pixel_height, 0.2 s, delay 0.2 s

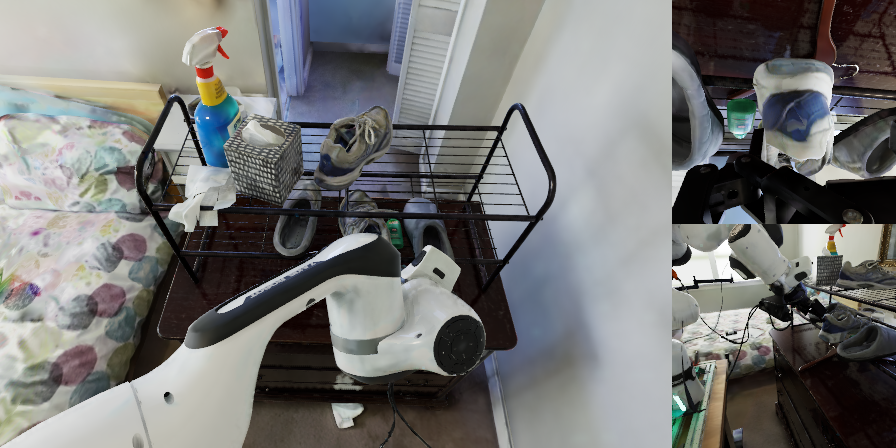R 99 652 362, -13 74 66, -98 1 -20, 89. Camera 903, 1 80 60, 100 -1 0

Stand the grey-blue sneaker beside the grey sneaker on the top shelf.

R388261258505494500501
